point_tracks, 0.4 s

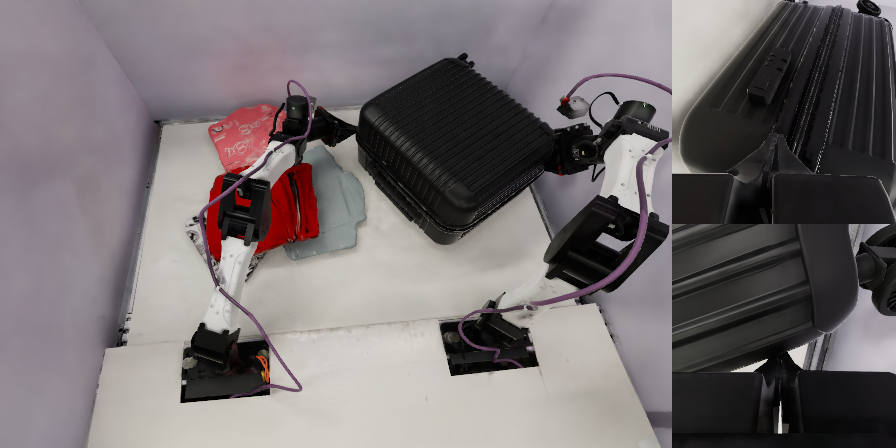R 512 -143 851, -16 -19 97, 96 -27 11, 0. L 52 -274 1015, 80 -34 49, 19 -63 -75, 0. Camera 884, -2 -46 -89
0: (592.3, 166.3, 0.734)
1: (545.5, 165.7, 0.849)
2: (552.9, 163.6, 0.852)
10: (319.6, 137.7, 0.956)
11: (355.0, 125.5, 1.007)
12: (353.4, 131.3, 1.022)

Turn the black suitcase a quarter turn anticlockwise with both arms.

0: (586.0, 144.0, 0.766)
1: (539.9, 147.7, 0.880)
2: (546.8, 145.6, 0.883)
10: (321.7, 148.3, 0.886)
11: (355.8, 130.3, 0.942)
12: (354.2, 136.4, 0.957)
